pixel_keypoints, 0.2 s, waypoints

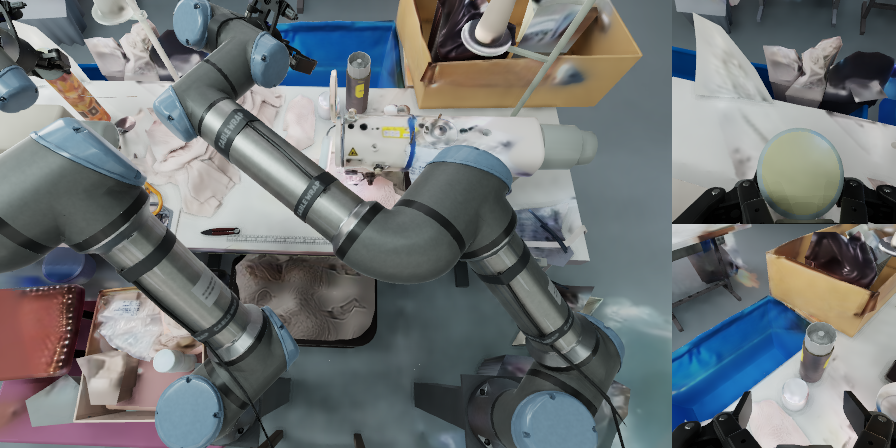R -80 -392 859, 49 -22 84, 73 63 -26, 88. L -693 -374 909, -10 -13 99, 97 -21 7, 60. Camera 911, -1 -37 -93

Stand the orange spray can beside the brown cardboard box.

R446206345458209371499243369 L168203380220233395201238398
